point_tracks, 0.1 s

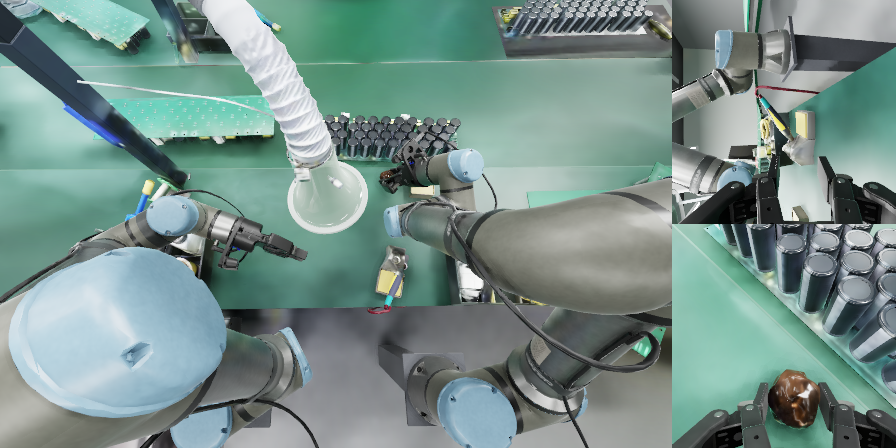R 169 -153 887, -42 -9 90, 68 -70 24, 50. L -89 80 690, 91 38 19, -29 23 93, 40. Camera 807, 0 -34 -94
0: (412.4, 174.4, 0.779)
1: (380.9, 184.3, 0.879)
2: (394.4, 170.2, 0.896)
10: (255.6, 238.3, 0.667)
11: (299.1, 256.9, 0.718)
12: (303.2, 254.0, 0.663)

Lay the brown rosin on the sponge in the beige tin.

0: (417.9, 169.9, 0.752)
1: (388.8, 176.5, 0.856)
2: (394.8, 170.2, 0.864)
10: (255.7, 238.3, 0.667)
11: (299.2, 257.0, 0.718)
12: (303.3, 254.0, 0.662)
